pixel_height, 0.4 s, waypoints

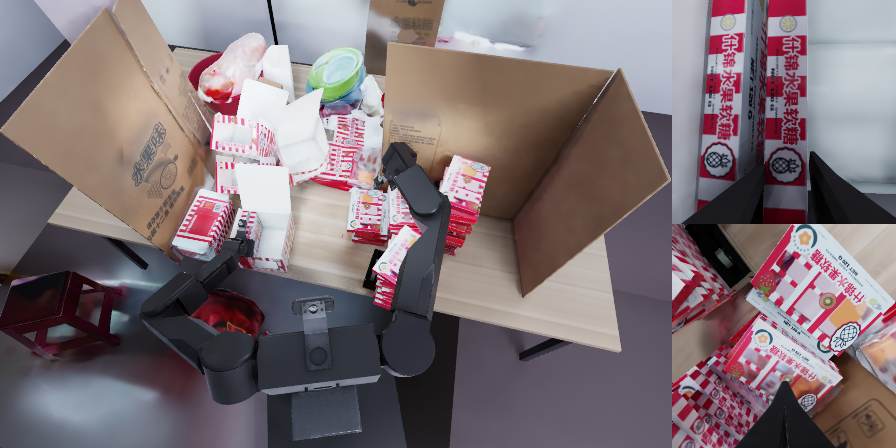R 185 1077 779, -11 99 -8, -56 0 83, 0. L -384 1275 648, 3 87 50, 99 3 -11, 27. Camera 1390, -2 86 51, 100 2 0

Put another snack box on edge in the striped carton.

R393188313500500500501 L246244133500500500501
